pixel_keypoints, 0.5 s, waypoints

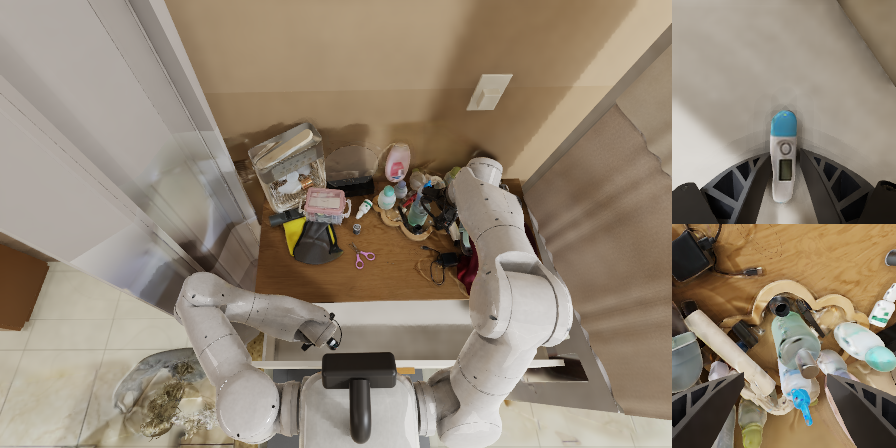R 299 -57 971, -7 14 99, -93 -38 -1, 66. L -59 386 1162, -1 40 92, -65 69 -31, 32. Camera 1031, -2 -43 -90

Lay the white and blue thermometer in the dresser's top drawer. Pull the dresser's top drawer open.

R600424546607446532581433548 L482659500
